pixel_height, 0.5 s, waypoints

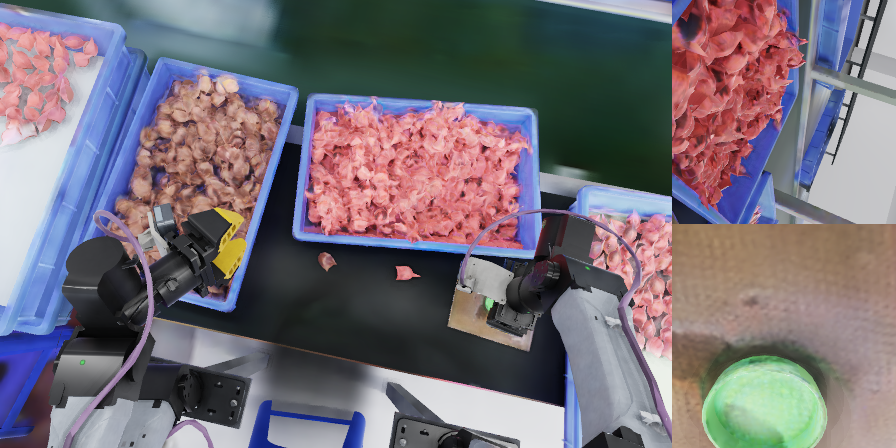R 288 728 53, 1 100 2, 37 -2 93, 58. L -143 577 135, 67 37 65, 8 -90 43, 49. Camera 772, 0 97 25, 100 0 0

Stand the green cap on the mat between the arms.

R496302017497500502501 L236233195500500500501
